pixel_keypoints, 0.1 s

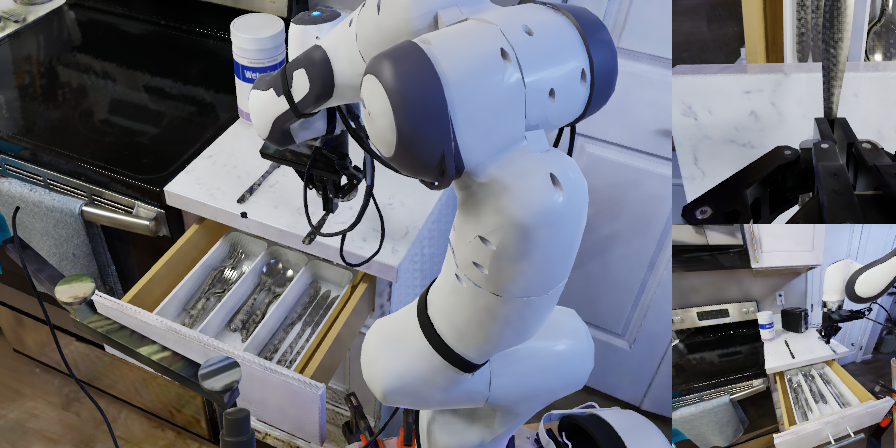R -9 -34 1196, 6 73 68, -89 -27 37, 8. Camera 840, 1 -75 -66

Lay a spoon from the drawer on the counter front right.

R515365554523447552513444550
